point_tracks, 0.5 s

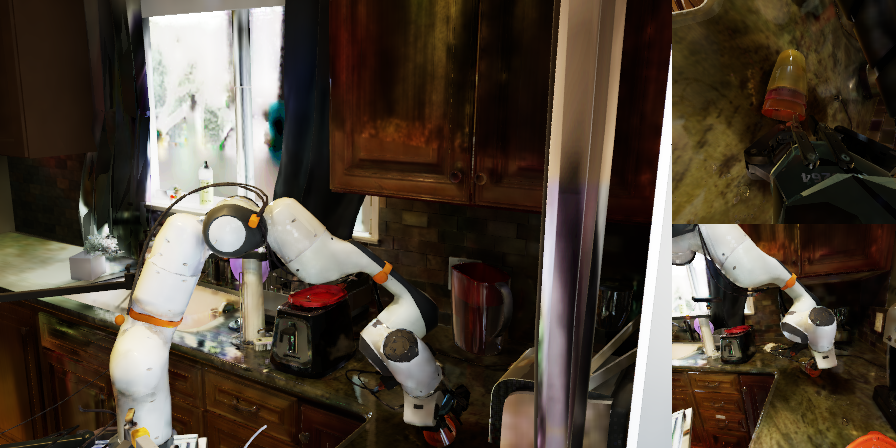R 263 449 1413, 40 65 65, 81 -58 7, 24. Camera 810, 0 -98 -22
0: (436.8, 398.3, 1.336)
1: (444.9, 429.1, 1.412)
2: (460.5, 417.4, 1.415)

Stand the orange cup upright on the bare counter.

0: (437.3, 398.5, 1.337)
1: (449.8, 426.6, 1.413)
2: (457.0, 421.2, 1.414)
